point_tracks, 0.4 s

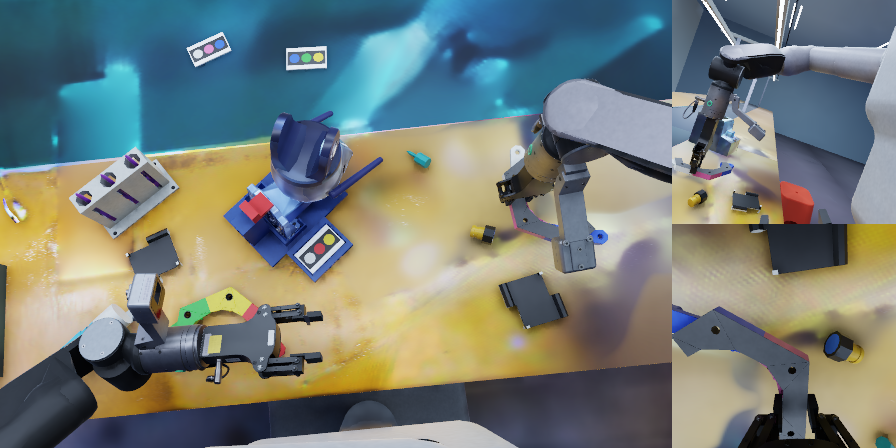R 282 -42 812, 7 24 97, -99 15 3, 22. L -32 140 654, 99 -11 -13, 1 80 -60, 49. Camera 854, -6 -25 -97
0: (542.6, 170.9, 0.696)
1: (532.1, 194.9, 0.811)
2: (505.0, 199.2, 0.813)
10: (218.2, 344.5, 0.670)
11: (309.7, 363.1, 0.634)
12: (310.8, 312.0, 0.675)

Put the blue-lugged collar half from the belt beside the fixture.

0: (547.9, 176.1, 0.655)
1: (510.2, 202.9, 0.771)
2: (497.6, 204.1, 0.768)
10: (218.5, 344.4, 0.671)
11: (310.0, 363.1, 0.634)
12: (311.1, 311.8, 0.676)
